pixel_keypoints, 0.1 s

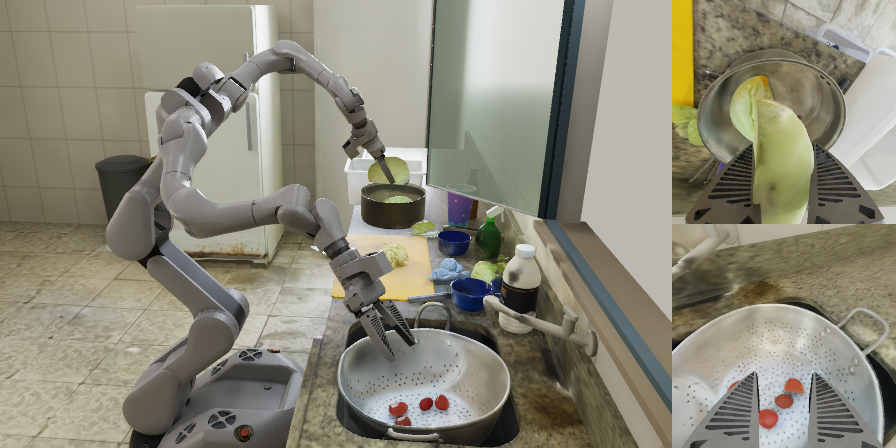R 139 268 1285, 53 84 -14, -61 27 -74, 69. L 192 -177 2197, 45 71 54, -28 -46 84, 74. Camera 920, 0 -94 -34

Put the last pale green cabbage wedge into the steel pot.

R534613500575670502551698498 L539387506549421498555429514
